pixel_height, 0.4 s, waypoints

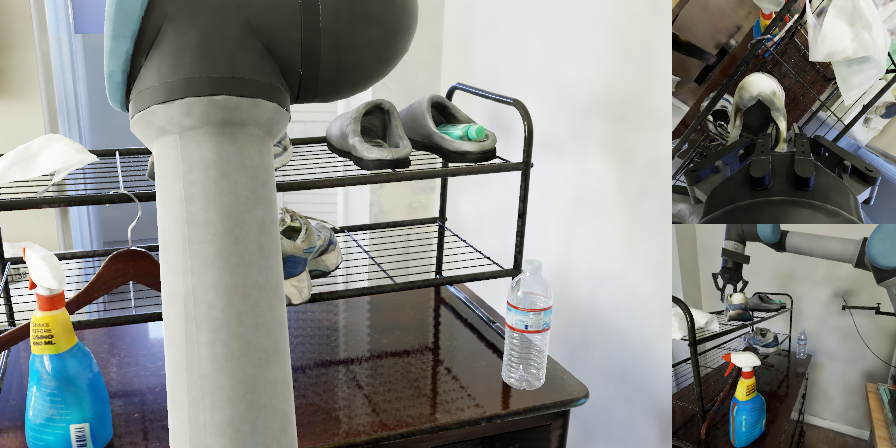R -223 199 1062, -15 99 7, -84 -17 52, 27. Camera 588, 0 32 95, 100 0 0

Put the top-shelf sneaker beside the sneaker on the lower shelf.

R184120390500500500499
